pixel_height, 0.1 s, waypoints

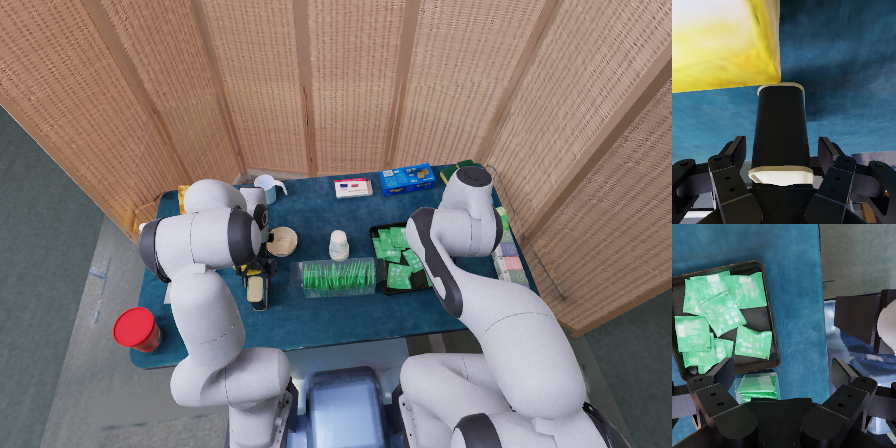R 263 898 470, 0 100 -2, -1 -2 -100, 85. L -289 1149 501, -3 76 -65, 100 -1 -6, 65. Camera 1215, -2 84 54, 100 2 0

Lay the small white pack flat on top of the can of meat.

L257285066501501500518
